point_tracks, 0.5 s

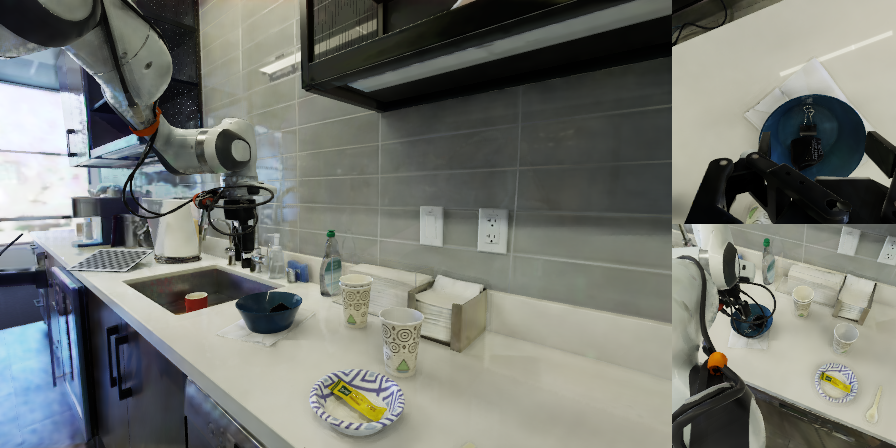R -232 102 815, 1 100 10, -45 -8 89, 83. Camera 359, 0 -100 -10
0: (240.8, 216.7, 0.803)
1: (246.8, 269.2, 0.769)
2: (238.8, 261.0, 0.860)

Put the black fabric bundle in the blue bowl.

done
